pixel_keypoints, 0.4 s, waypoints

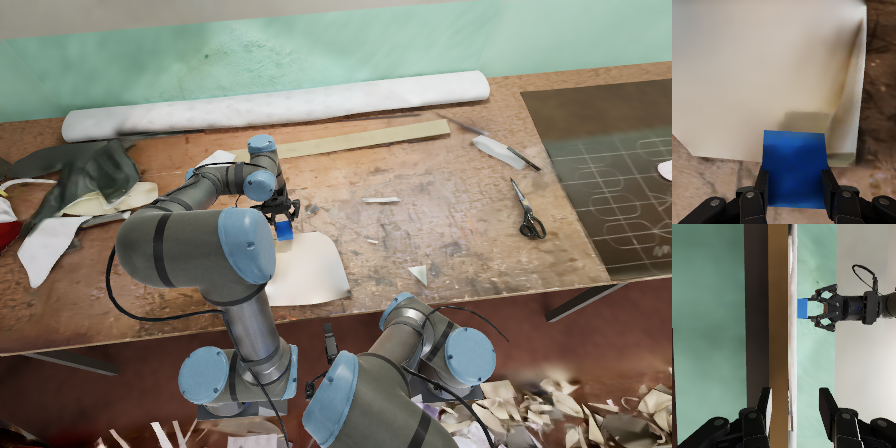R -24 309 1019, -21 -84 50, -2 -50 -86, 44. L -174 8 1145, 8 74 67, -98 19 -9, 44. Camera 1039, -2 -51 -86

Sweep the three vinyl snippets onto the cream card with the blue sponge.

R500720500492660496491653504 L441445528443488528450487525
